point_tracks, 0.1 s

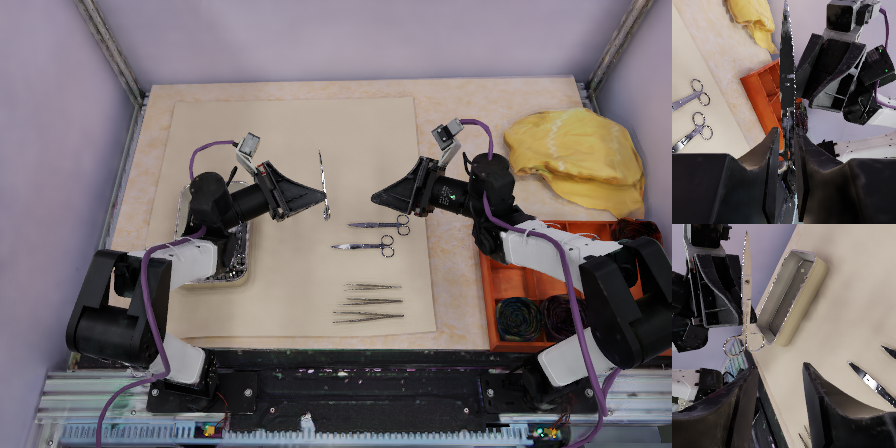R 86 -52 897, -89 -31 35, 38 -6 92, 35. L -35 -53 896, 89 -41 21, 17 -13 -98, 9. Camera 960, -3 -48 -88
0: (446.8, 215.4, 0.855)
1: (378.6, 195.5, 0.871)
2: (387.5, 195.4, 0.922)
10: (255.8, 222.0, 0.871)
11: (317.7, 193.2, 0.881)
12: (315.6, 196.2, 0.910)

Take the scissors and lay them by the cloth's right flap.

0: (456.2, 209.1, 0.846)
1: (392.4, 178.9, 0.829)
2: (391.3, 183.5, 0.885)
10: (274.3, 218.8, 0.849)
11: (339.4, 193.3, 0.839)
12: (339.6, 194.8, 0.859)
